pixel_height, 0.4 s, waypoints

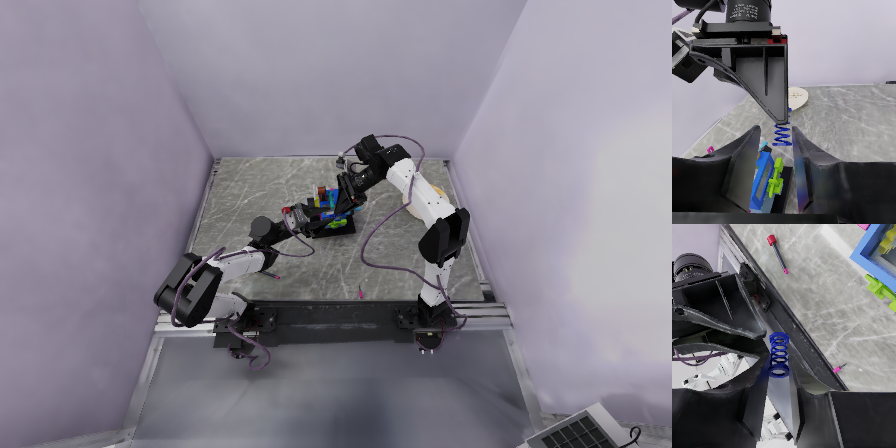R 20 677 473, -74 66 -14, 56 72 41, 20. L -14 673 454, 91 -25 33, 39 25 -89, 33. Camera 937, 1 85 53, 100 -2 0

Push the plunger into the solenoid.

R339210260500500499480 L313222252487497503501
